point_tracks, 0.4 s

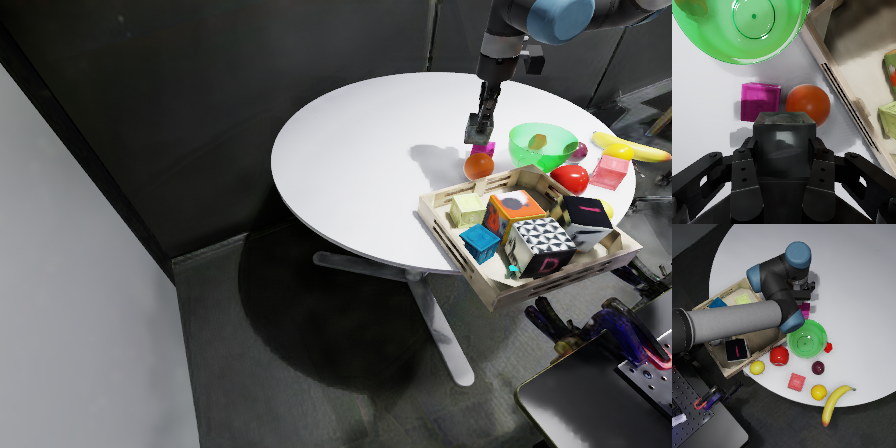R 347 -243 772, 8 70 71, -31 70 -65, 42. Camera 548, -8 -70 -71
0: (495.6, 69.8, 0.686)
1: (481.9, 115.7, 0.792)
2: (481.5, 128.6, 0.751)

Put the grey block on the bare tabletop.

0: (429.6, 112.7, 0.702)
1: (422.8, 156.5, 0.796)
2: (423.6, 161.9, 0.780)
